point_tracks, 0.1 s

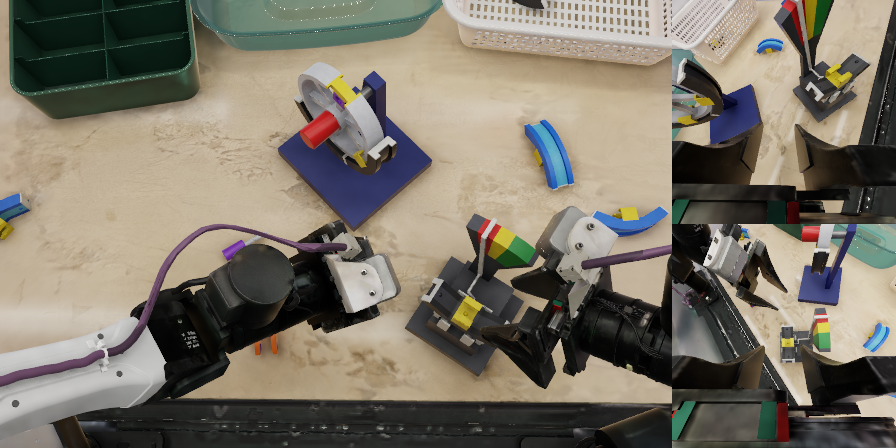R 163 80 663, -74 -27 61, 57 -73 37, 60. L 32 45 770, 81 -30 50, 38 92 -7, 50. Camera 848, -1 -33 -94
0: (632.4, 355.3, 0.589)
1: (486.0, 340.3, 0.648)
2: (525.8, 275.7, 0.678)
10: (272.9, 302.8, 0.710)
11: (377.3, 293.5, 0.768)
12: (353.2, 235.7, 0.773)

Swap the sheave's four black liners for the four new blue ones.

0: (623.8, 352.1, 0.607)
1: (483.6, 332.7, 0.670)
2: (524.3, 267.0, 0.691)
10: (274.1, 301.3, 0.708)
11: (380.0, 291.5, 0.764)
12: (355.2, 233.0, 0.769)
